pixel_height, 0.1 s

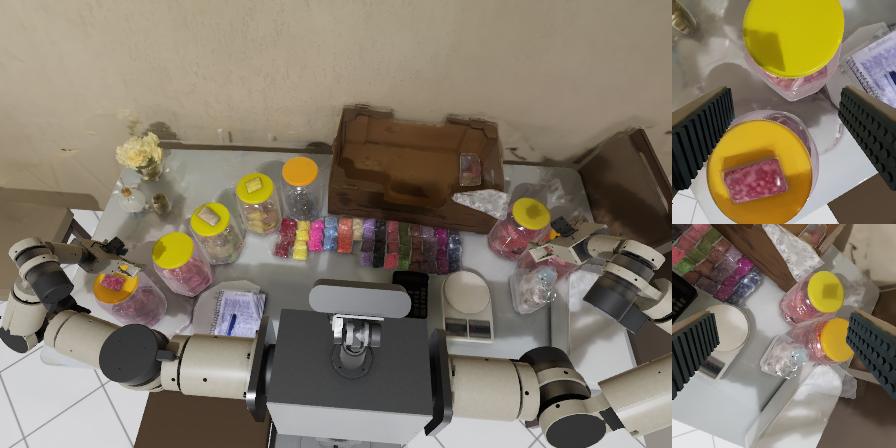R 506 819 471, 5 82 57, 83 -35 44, 76. L -509 989 481, 18 90 39, 80 9 -59, 63. Camera 1280, 2 86 52, 100 -2 0

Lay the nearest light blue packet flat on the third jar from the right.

L149253310513520500501
